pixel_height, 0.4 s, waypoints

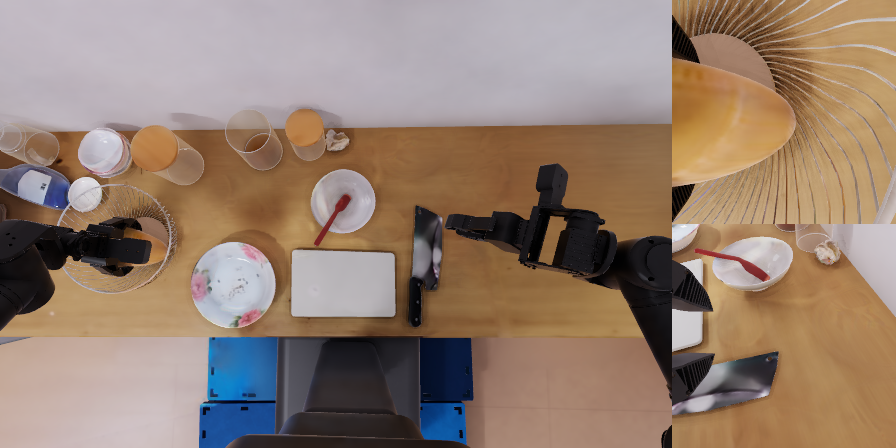R 225 766 77, -56 80 19, 76 60 -26, 35. L -516 890 39, -1 100 0, -15 0 -99, 83. Camera 917, -3 99 11, 100 3 0

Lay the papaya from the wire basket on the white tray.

R456226150500500500501 L129247052500500500483
